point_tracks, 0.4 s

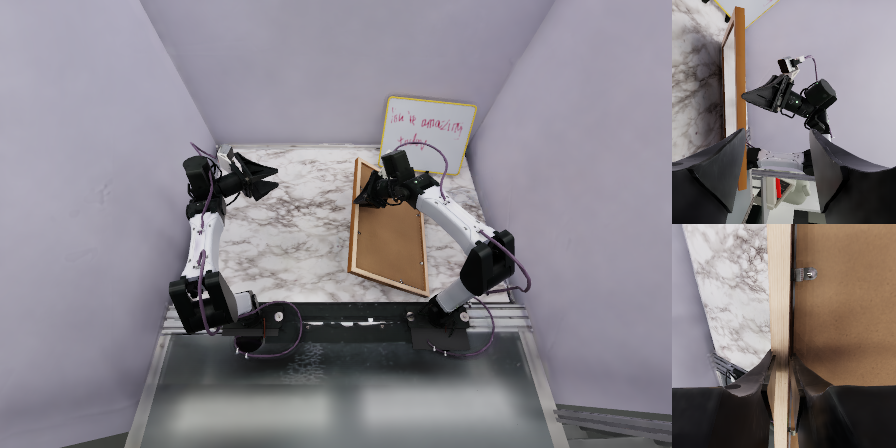R 76 -78 912, -55 -5 83, 76 38 53, 15. L -183 -136 803, 78 -47 41, 14 -50 -85, 60. Camera 959, 1 -49 -87
0: (384.8, 199.3, 0.812)
1: (355.4, 197.7, 0.903)
2: (363.1, 202.2, 0.921)
10: (233.4, 194.4, 0.754)
11: (271.6, 167.2, 0.769)
12: (273.1, 185.2, 0.837)

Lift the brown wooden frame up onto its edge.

0: (383.1, 188.8, 0.773)
1: (349.4, 183.9, 0.850)
2: (353.0, 187.2, 0.864)
10: (233.5, 194.5, 0.754)
11: (271.6, 167.2, 0.769)
12: (273.1, 185.4, 0.837)
